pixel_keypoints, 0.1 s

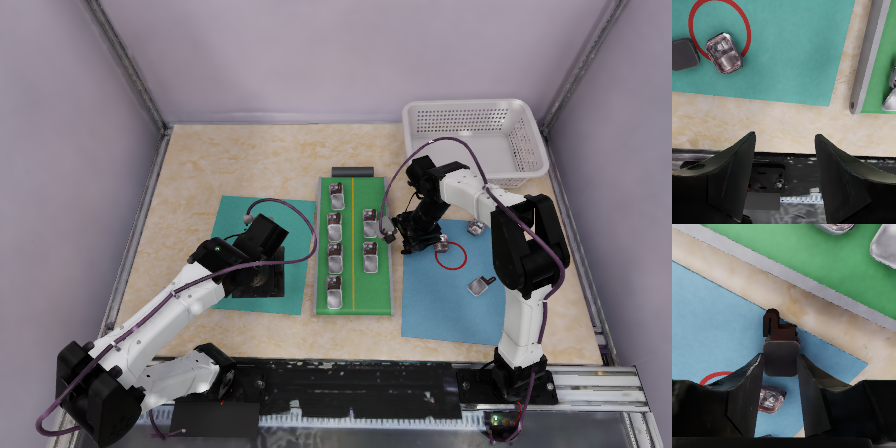R 200 46 1044, -29 60 74, -39 -78 48, 33. L -153 140 891, 3 14 99, 100 -2 -3, 55. Camera 954, -3 -51 -86

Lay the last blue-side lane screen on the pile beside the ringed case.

R602483500586544497574512503 L416599500445597500413598500
